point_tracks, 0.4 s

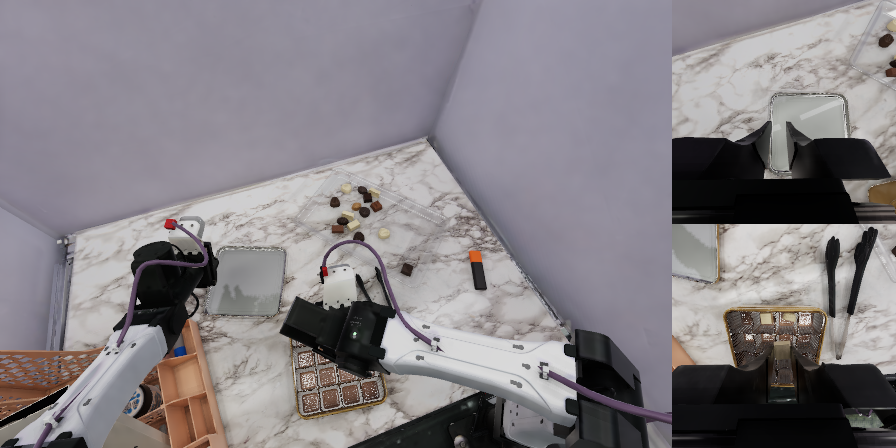R 8 226 626, -10 10 99, 98 -16 12, 25. L -297 85 725, 1 -44 90, 100 1 -1, 26. Camera 756, -1 -52 -85
0: (348.3, 354.9, 0.508)
1: (328.7, 338.4, 0.624)
2: (350.7, 334.0, 0.629)
10: (185.8, 293.6, 0.617)
11: (218.5, 260.4, 0.724)
12: (198.8, 260.2, 0.725)

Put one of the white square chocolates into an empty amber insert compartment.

0: (350.6, 365.9, 0.515)
1: (338.6, 344.4, 0.634)
2: (348.3, 342.6, 0.635)
10: (185.9, 293.5, 0.617)
11: (218.6, 260.3, 0.724)
12: (198.7, 260.1, 0.725)
